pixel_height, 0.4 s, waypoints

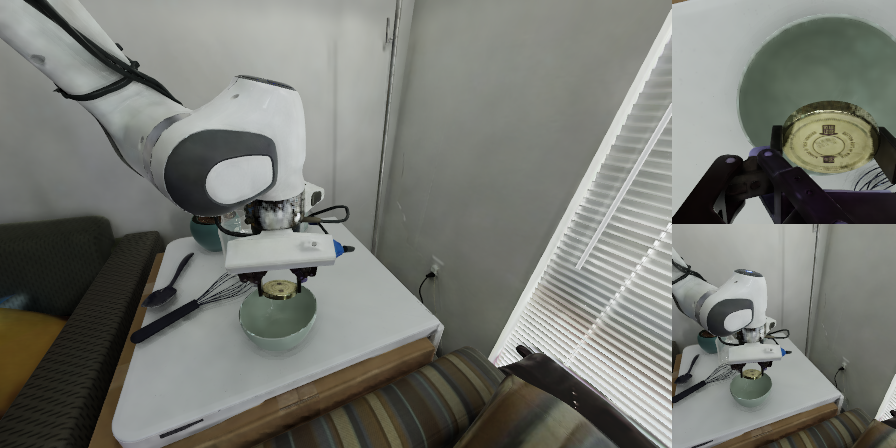R -90 325 360, -4 99 13, -98 -1 -21, 66. Camera 439, 2 45 89, 100 -5 0

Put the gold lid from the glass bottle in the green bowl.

R280302083500500500460
